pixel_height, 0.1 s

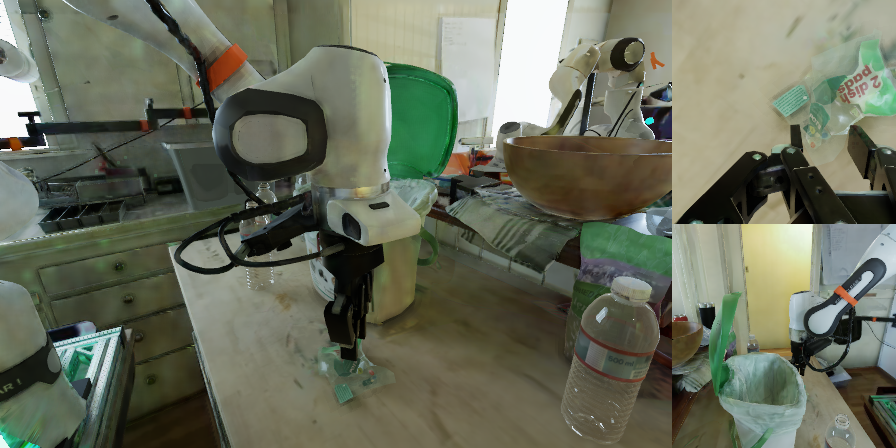R 14 293 360, 0 100 -1, 32 1 95, 40. Camera 369, -1 33 94, 100 3 0

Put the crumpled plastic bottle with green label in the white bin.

R352359045501501500499
